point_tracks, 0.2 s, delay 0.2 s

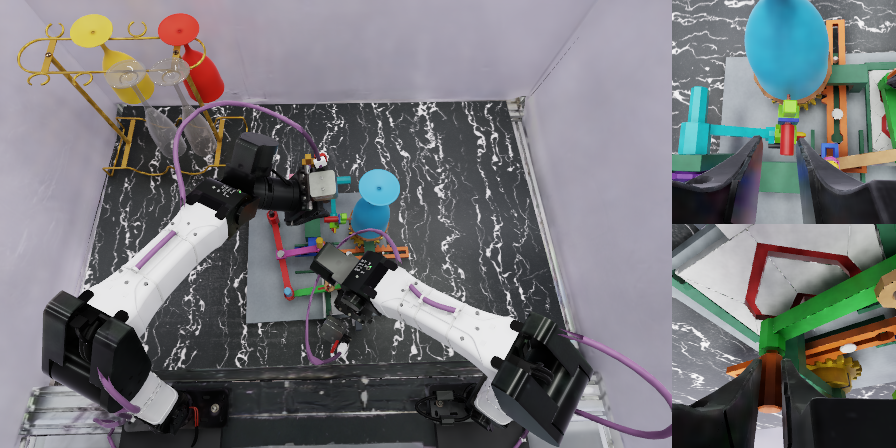R 69 123 779, 3 26 96, -87 -46 16, 15. L -20 -35 720, 85 6 52, 9 96 -26, 26. Camera 839, 1 -37 -93
0: (371.3, 273.7, 0.663)
1: (375.1, 285.0, 0.776)
2: (360.8, 277.1, 0.781)
10: (268.7, 200.8, 0.658)
11: (326.8, 217.5, 0.714)
12: (325.0, 195.7, 0.726)

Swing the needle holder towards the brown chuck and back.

0: (368.2, 271.8, 0.663)
1: (369.0, 281.9, 0.777)
2: (360.8, 277.4, 0.780)
10: (268.7, 200.9, 0.658)
11: (326.8, 217.7, 0.714)
12: (325.0, 195.9, 0.726)
